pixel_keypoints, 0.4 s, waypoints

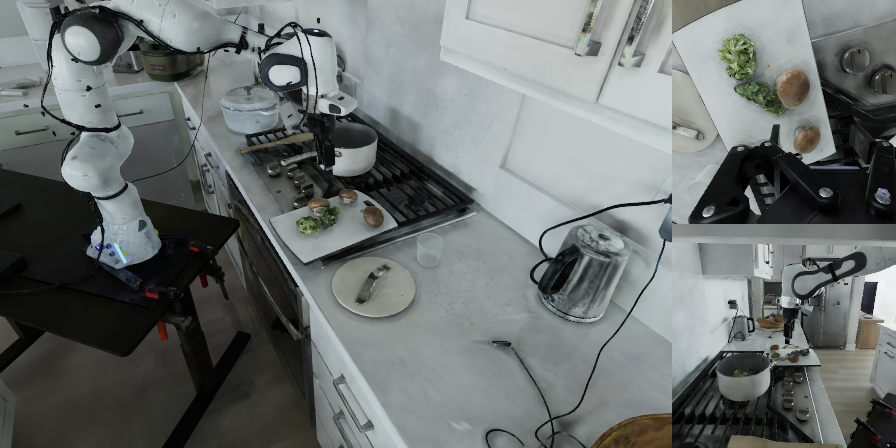R -30 -148 1137, 4 82 57, -24 -55 80, 73. Camera 744, 0 -80 -61

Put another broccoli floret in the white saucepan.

R469413433480486447463462435
